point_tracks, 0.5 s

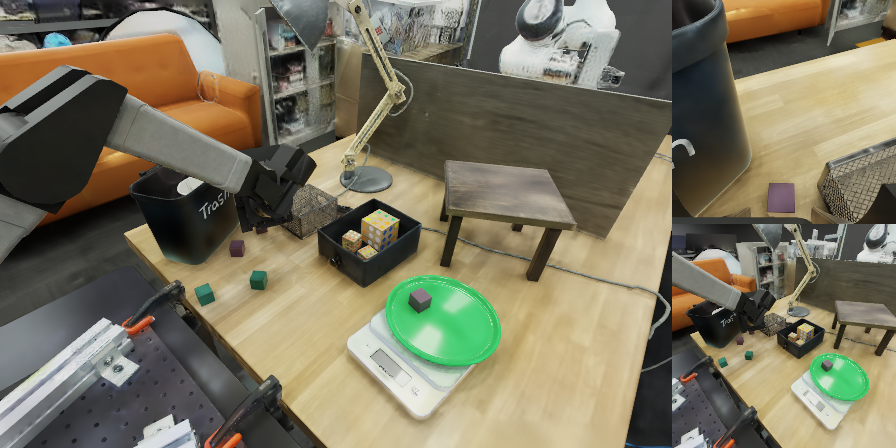R -161 -3 742, -38 -4 93, 90 -24 36, 52. Camera 473, 0 -81 -59
0: (273.3, 224.7, 0.631)
1: (245.2, 226.3, 0.730)
2: (277.8, 218.6, 0.755)

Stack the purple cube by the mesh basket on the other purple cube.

0: (271.2, 227.8, 0.649)
1: (245.6, 228.8, 0.749)
2: (277.5, 221.8, 0.773)
